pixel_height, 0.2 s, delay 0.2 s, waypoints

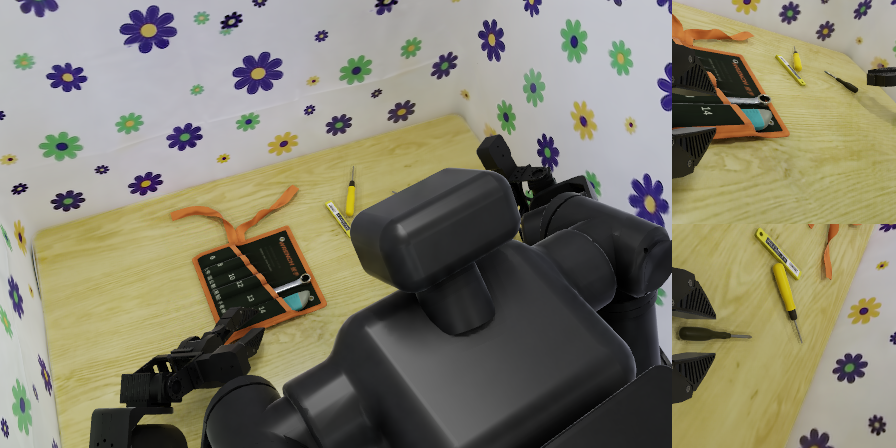R 212 1048 829, -64 64 44, 56 -1 83, 30. L -144 1048 543, 42 52 74, 28 71 -65, 28. Camera 1108, 0 81 59, 100 0 0

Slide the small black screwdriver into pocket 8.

R439199054499500500501 L252324059500500500501
